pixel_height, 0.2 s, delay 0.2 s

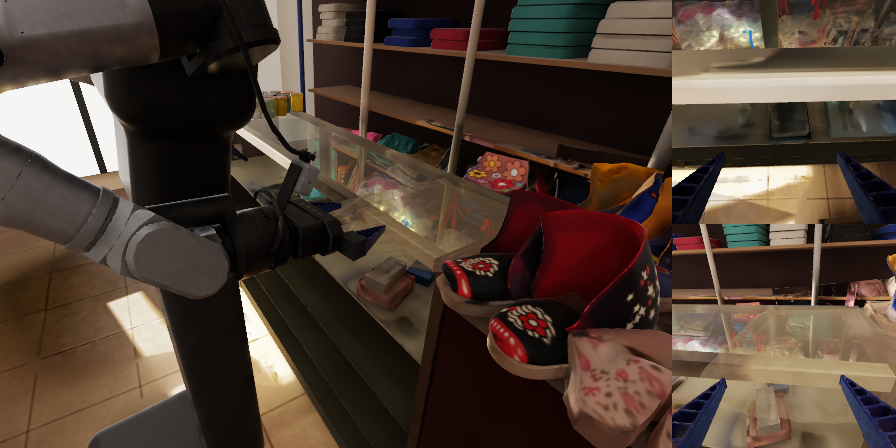R 37 285 538, 76 6 65, 65 1 -76, 103. L -298 362 1101, 65 66 39, 51 0 -86, 103. Camera 553, 0 49 87, 100 0 0

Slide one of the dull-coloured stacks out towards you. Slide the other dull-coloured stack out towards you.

R354229242497497502500 L240159173502500495500
